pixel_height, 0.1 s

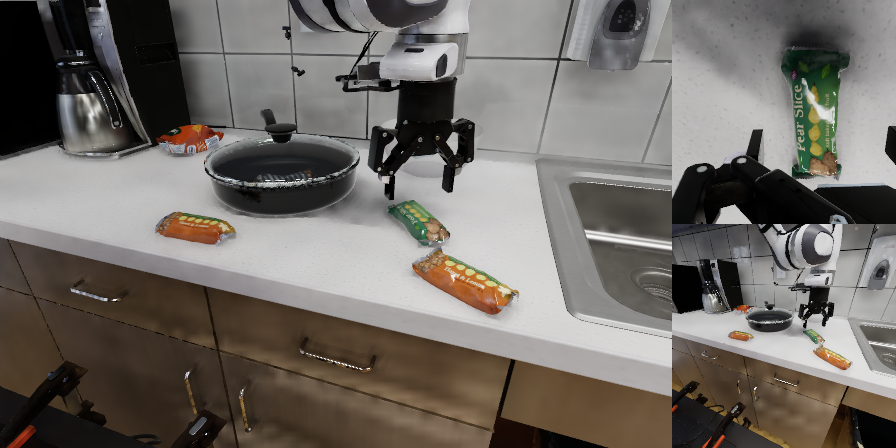R 118 240 541, 0 100 0, 97 0 25, 87. Camera 293, -1 47 88, 100 2 0

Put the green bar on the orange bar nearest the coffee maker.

R416211029500496500500
